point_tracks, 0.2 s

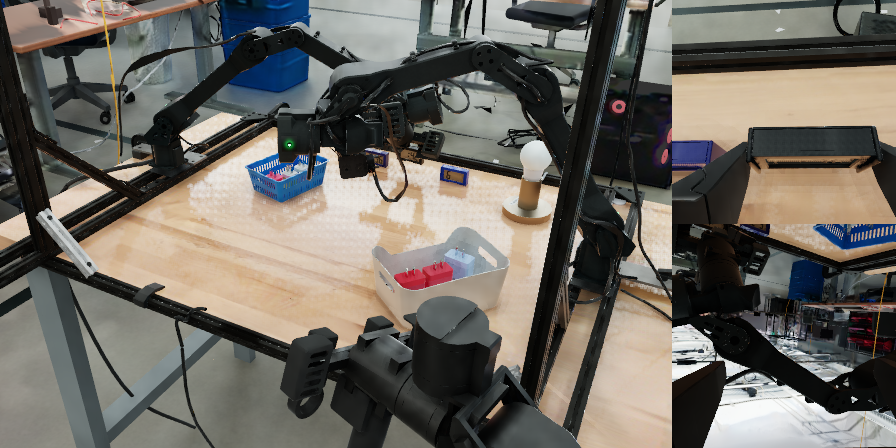R 16 -176 1105, -2 -25 97, -99 14 2, 80. L 164 -160 1450, 34 32 89, 87 26 -42, 61. Camera 647, 0 -86 -50
0: (347.8, 128.6, 0.989)
1: (374.3, 116.8, 1.104)
2: (316.4, 124.9, 1.106)
10: (395.8, 128.3, 1.344)
11: (426.3, 156.2, 1.433)
12: (393.3, 148.5, 1.468)

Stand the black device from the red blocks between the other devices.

0: (347.8, 128.5, 0.989)
1: (374.3, 116.7, 1.104)
2: (316.5, 124.9, 1.106)
10: (396.3, 128.4, 1.345)
11: (423.5, 155.3, 1.439)
12: (396.2, 148.5, 1.466)
